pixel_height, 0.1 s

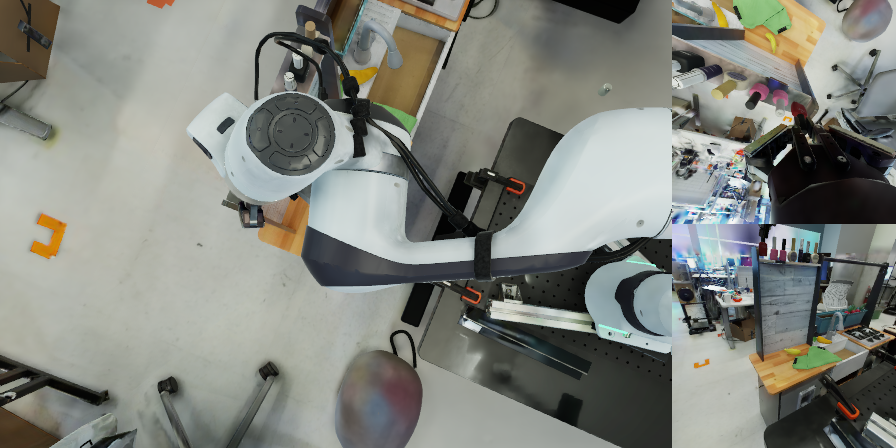R -135 709 94, -29 96 0, 4 1 -100, 14. Camera 1259, 0 100 5, 100 0 0

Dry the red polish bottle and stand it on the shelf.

R247186547500500500486
